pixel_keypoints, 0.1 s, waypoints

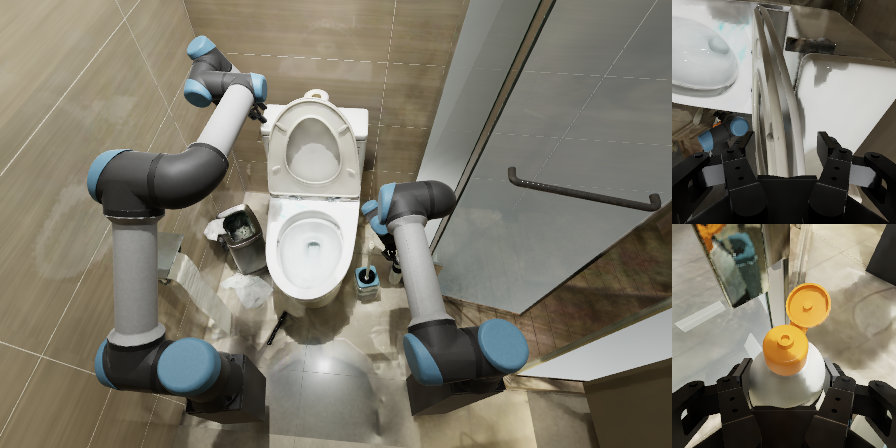R 295 151 1593, 53 78 34, -66 63 -41, 58. L -255 -387 1233, 47 39 79, -10 -87 49, 56. Camera 1641, 0 -55 -84

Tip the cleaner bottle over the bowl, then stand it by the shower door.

R549506455566530456561540467 L404299500427325498427344502
